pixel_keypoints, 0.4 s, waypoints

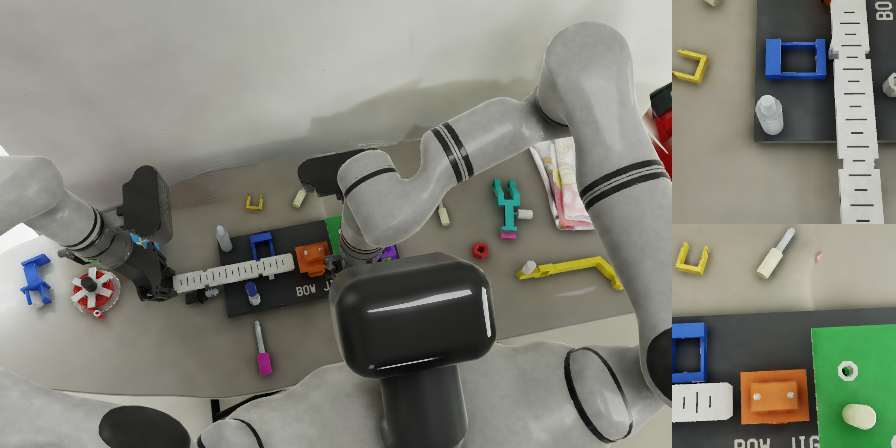R 26 73 863, -4 32 95, 98 -19 10, 20. L -259 90 878, 25 41 88, 21 86 -46, 28. Camera 870, 0 -48 -88

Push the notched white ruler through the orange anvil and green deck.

R522545511509578510523575508 L287545500333597507332579493
